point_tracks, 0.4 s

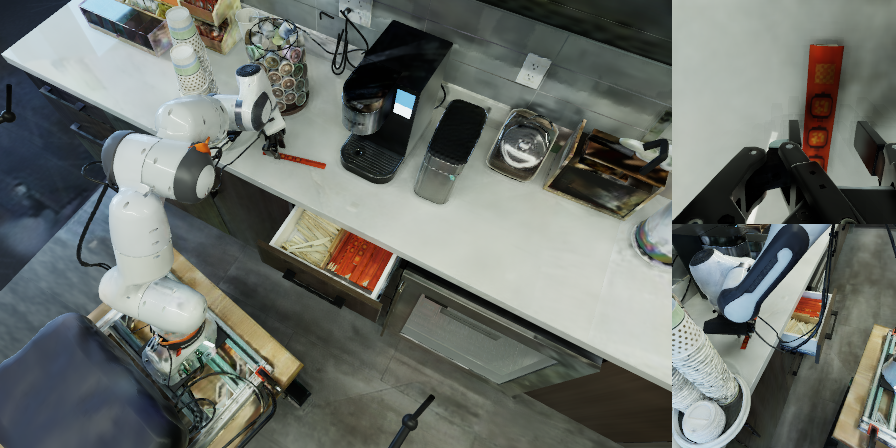R -191 -246 1454, 12 50 86, 28 -85 45, 44. Camera 1198, 1 -46 -89
0: (270.4, 126.5, 1.351)
1: (276.2, 158.5, 1.439)
2: (282.6, 143.9, 1.469)

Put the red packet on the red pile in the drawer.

0: (270.8, 129.6, 1.358)
1: (276.5, 161.3, 1.446)
2: (282.8, 146.7, 1.475)
